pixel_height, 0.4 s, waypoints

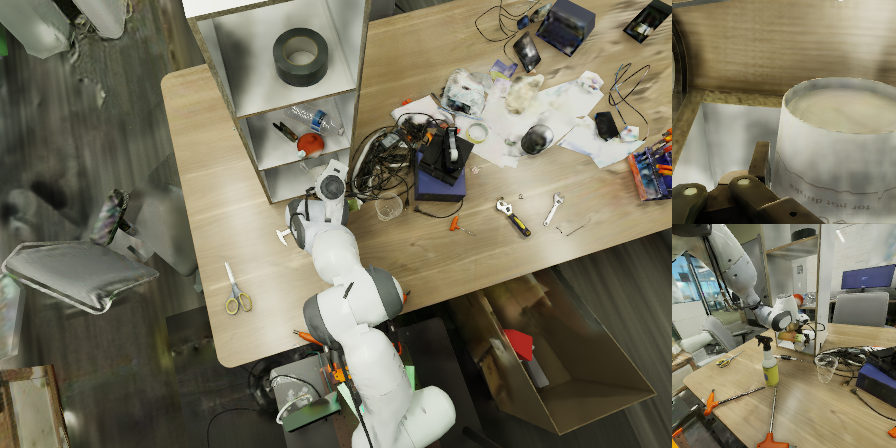R -17 1355 528, -6 93 36, -94 7 -32, 70. Camera 1427, 2 96 27, 100 -2 0

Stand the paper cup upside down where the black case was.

R318198087461535536499
